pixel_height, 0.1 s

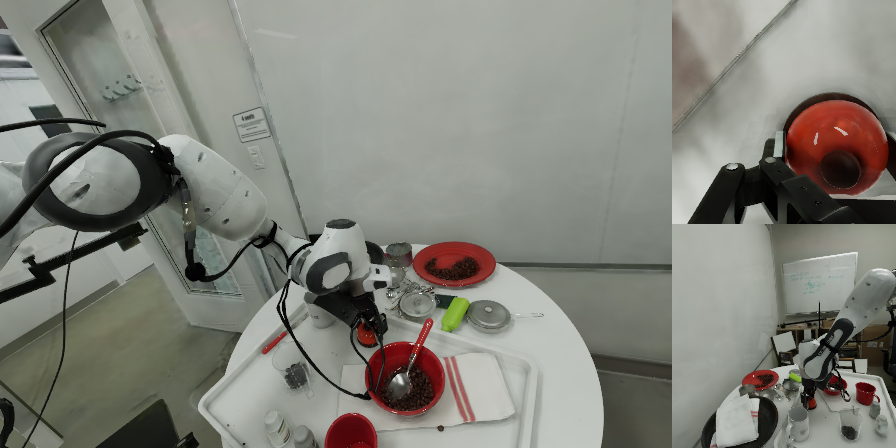R -49 579 554, 0 100 0, -66 0 75, 66. Camera 597, -10 39 91, 97 24 0

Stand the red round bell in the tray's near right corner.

R366324057500500500460
